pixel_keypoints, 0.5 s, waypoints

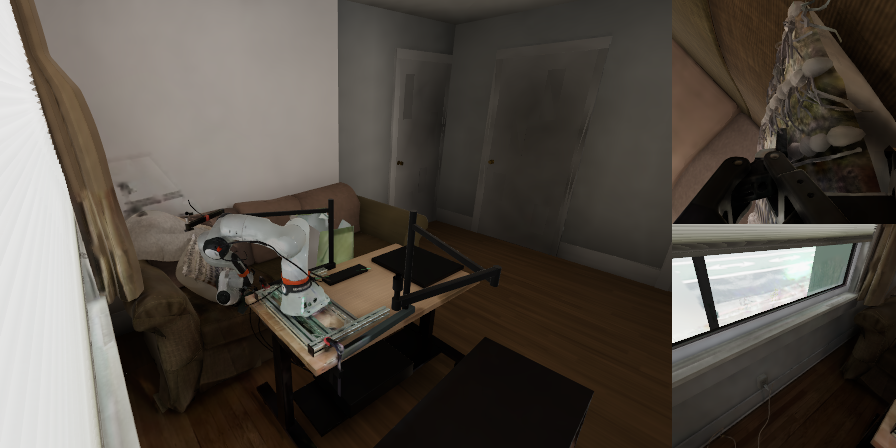R -567 423 1972, -2 17 99, -53 84 -15, 57. Camera 1161, 0 -94 -35

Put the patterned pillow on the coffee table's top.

R395602455401594456398602460
